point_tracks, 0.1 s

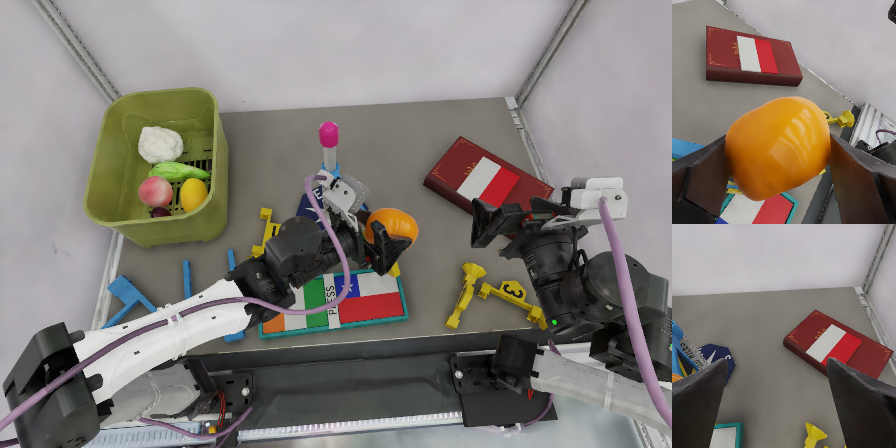R 258 -32 528, -7 -86 50, 100 -3 9, 89. L 91 6 613, 81 -47 34, 57 49 -66, 79. Camera 816, -1 -45 -89
0: (537.0, 278.0, 0.469)
1: (473.6, 203.5, 0.524)
2: (542.9, 201.5, 0.533)
10: (332.2, 263.1, 0.572)
11: (408.8, 242.9, 0.580)
12: (370.7, 214.1, 0.645)

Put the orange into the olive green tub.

10: (329.6, 255.7, 0.548)
11: (399.7, 227.5, 0.573)
12: (375.6, 211.7, 0.612)
